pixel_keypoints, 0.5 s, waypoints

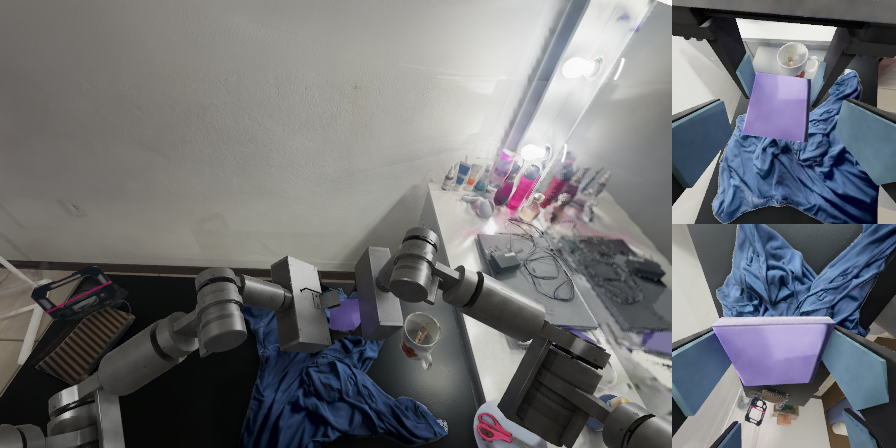R 46 192 683, -28 58 77, 7 81 -59, 70. L -1 179 643, 57 35 74, 21 81 -55, 82. Base. Camera 821, 1 -69 -72

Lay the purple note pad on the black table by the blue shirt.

R542598500520617483523650518 L460603545495670530493596539
